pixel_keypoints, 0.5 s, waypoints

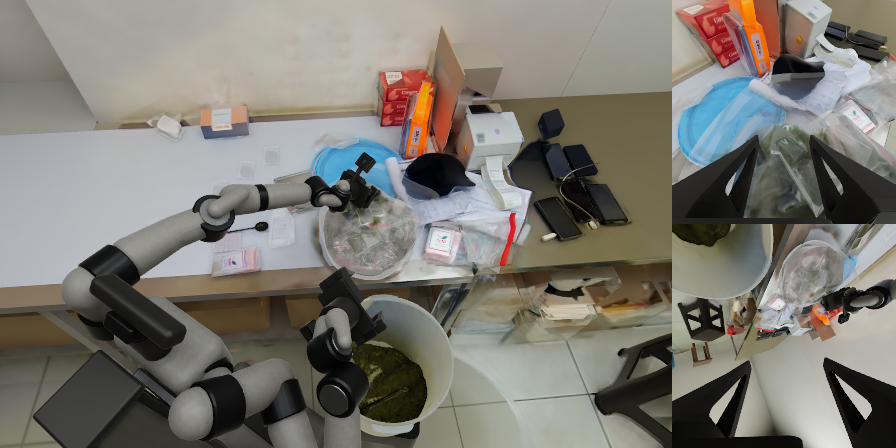R 56 140 826, 44 -19 88, -58 -80 12, 89. L 99 -109 1245, 60 -14 79, 69 59 -42, 62. Camera 1140, 0 -58 -81

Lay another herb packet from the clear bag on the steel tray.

L514454506548467502528439507
